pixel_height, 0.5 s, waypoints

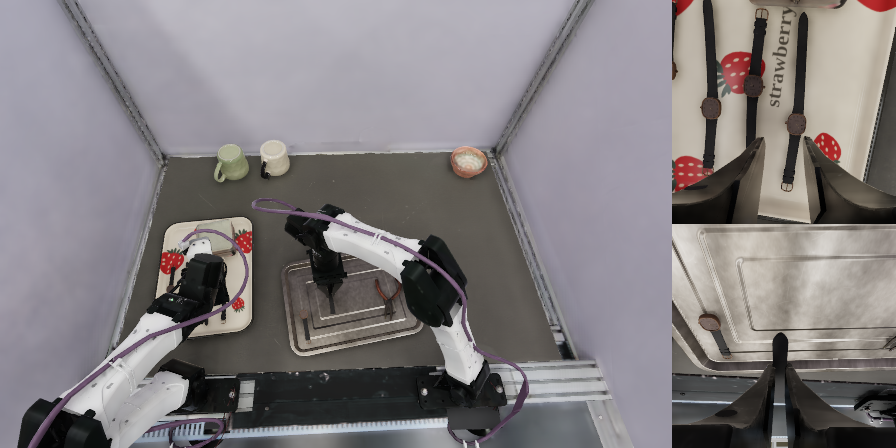R -4 839 331, 3 100 -3, 99 -2 17, 9. L -295 843 334, -21 73 65, 96 3 28, 31. Camera 918, 1 85 53, 100 -1 0

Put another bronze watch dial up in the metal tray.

R316316035505494506491 L221289047503518498501
